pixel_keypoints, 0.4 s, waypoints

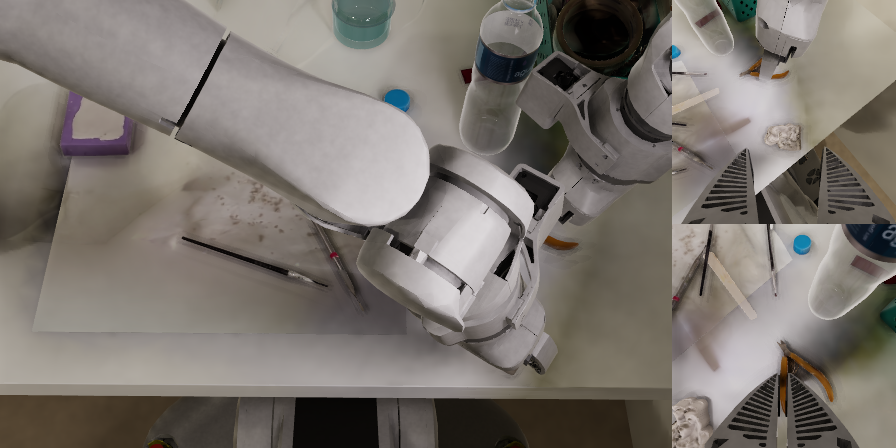R 207 0 921, -19 38 91, 72 -58 39, 9. L 141 96 791, 24 27 93, 80 48 -35, 93. Camera 792, 0 -55 -84

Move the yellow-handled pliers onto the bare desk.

R746428502690508503702492500 L643611507703693511600598505
